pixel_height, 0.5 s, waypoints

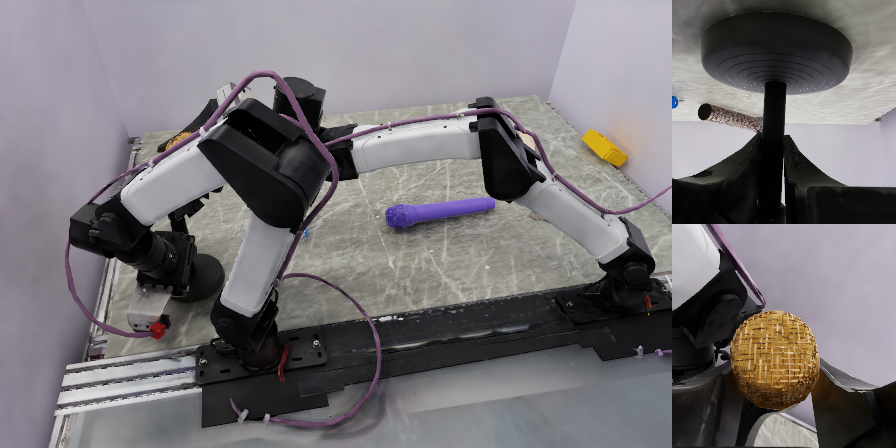R -241 411 618, -89 -17 -42, -27 -55 79, 48. L -263 618 646, 8 85 52, -99 3 10, 17. Camera 687, 0 65 76, 100 1 0

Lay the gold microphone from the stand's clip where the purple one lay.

R168152295500501507456 L184256066497499502483
